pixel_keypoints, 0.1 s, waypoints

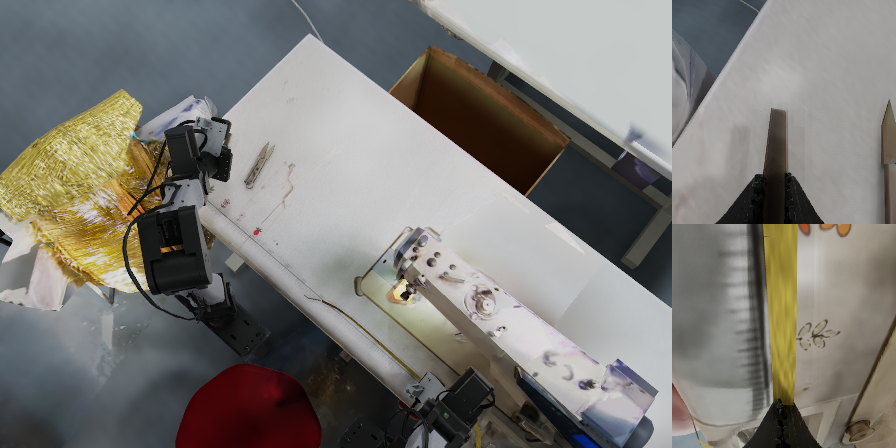R 254 385 1258, 37 27 89, 63 -78 -3, 2. L -255 -167 1411, 22 -43 88, 95 28 -10, 12. Camera 1341, 0 -30 -95

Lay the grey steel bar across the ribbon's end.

R613789500624792500629783500 L360441493390416493381410492
